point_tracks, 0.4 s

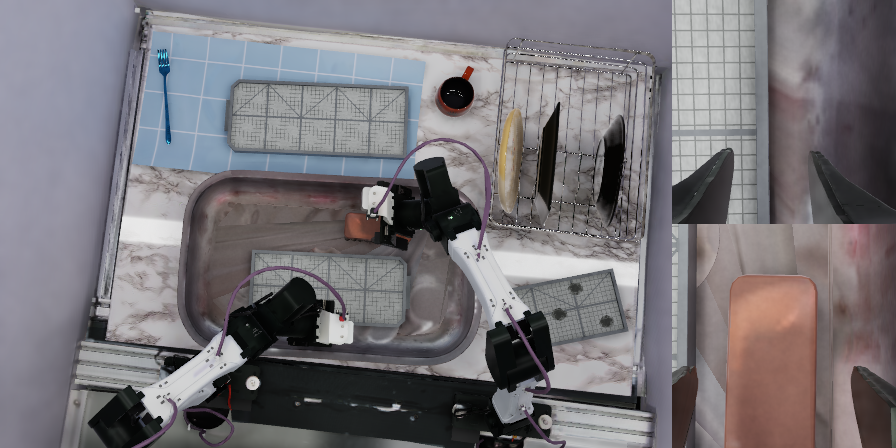R 78 -7 1414, -81 5 58, 6 -99 16, 69. L -26 201 1416, 69 15 71, -4 99 -16, 36. Camera 1505, 0 -14 -99
0: (428.0, 217.4, 1.344)
1: (373.8, 242.7, 1.407)
2: (375.9, 198.9, 1.421)
10: (278.1, 321.4, 1.332)
11: (322.4, 338.4, 1.412)
12: (323.7, 310.5, 1.421)

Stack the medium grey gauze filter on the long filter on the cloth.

0: (427.6, 217.5, 1.346)
1: (373.7, 243.2, 1.409)
2: (376.0, 198.9, 1.425)
10: (280.3, 319.6, 1.362)
11: (323.8, 336.2, 1.442)
12: (325.2, 308.1, 1.451)
